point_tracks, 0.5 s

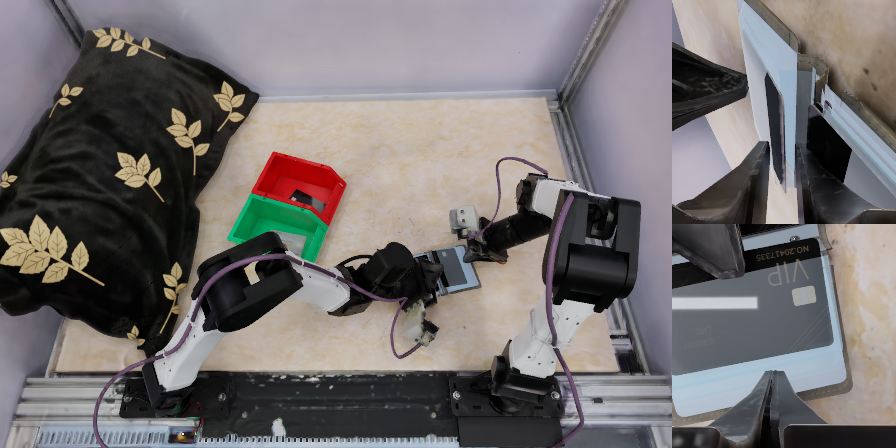R 276 72 1015, -67 37 64, -2 -88 48, 0. L 210 100 1003, 87 9 49, -46 53 71, 13. Camera 953, -4 -49 -87
0: (518.6, 238.1, 0.939)
1: (467.3, 262.3, 1.011)
2: (465.9, 253.7, 1.020)
10: (390.2, 269.8, 0.944)
11: (432.0, 275.6, 1.015)
12: (441.7, 268.4, 0.991)

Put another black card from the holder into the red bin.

0: (518.1, 240.1, 0.941)
1: (467.5, 265.4, 1.012)
2: (466.0, 256.9, 1.022)
10: (389.6, 270.0, 0.945)
11: (433.5, 273.9, 1.010)
12: (439.3, 269.6, 0.996)
